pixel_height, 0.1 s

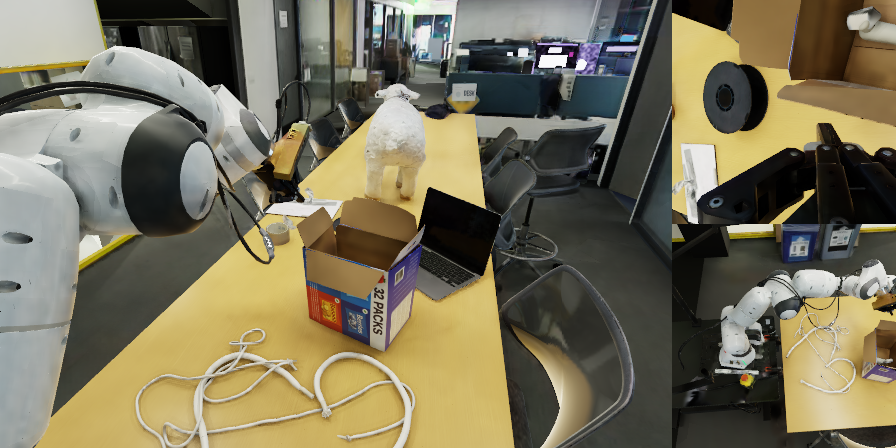R -95 380 915, 45 78 43, -28 58 -77, 0. Camera 706, 0 44 90, 100 1 0

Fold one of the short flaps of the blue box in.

R298204302512507521501
